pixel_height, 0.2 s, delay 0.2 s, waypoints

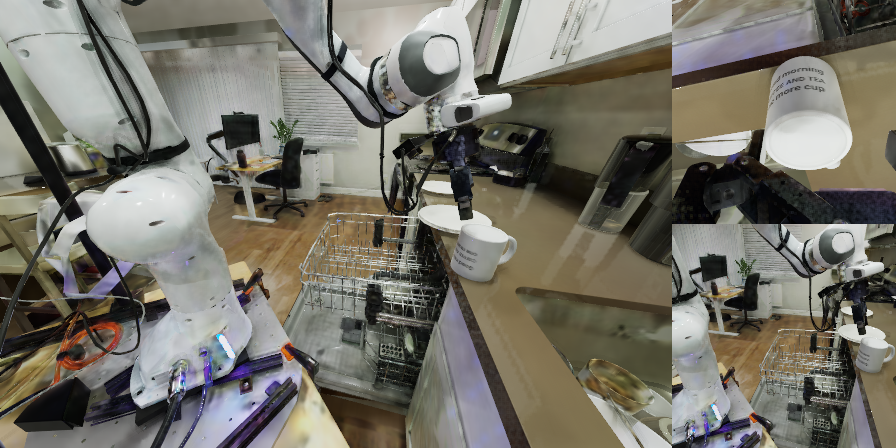R 273 175 405, 29 94 -20, 48 4 88, 88. Camera 304, 0 45 89, 100 0 0

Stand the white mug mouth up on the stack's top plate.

R460217115472520453501
